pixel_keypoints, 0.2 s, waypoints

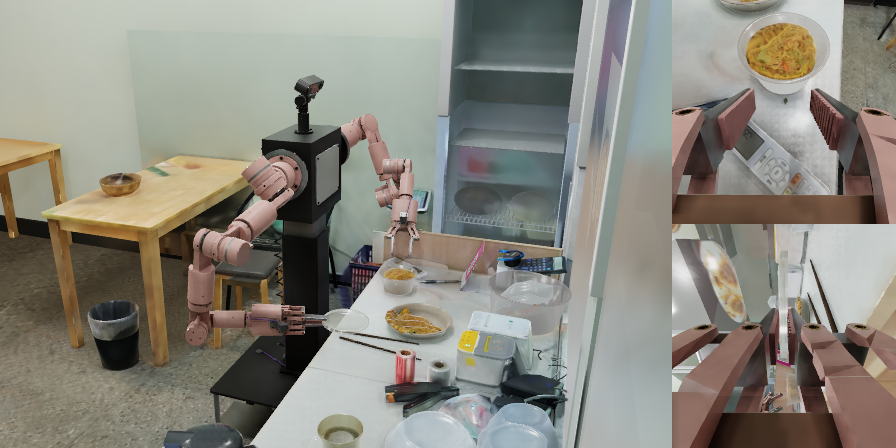R -40 265 1719, 100 1 0, -1 94 34, 7. L 222 96 2129, -12 92 -37, -99 -6 16, 50. Base. Camera 912, 0 -94 -34

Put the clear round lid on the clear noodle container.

R454629518496622526496631524 L567494500555541500574543500
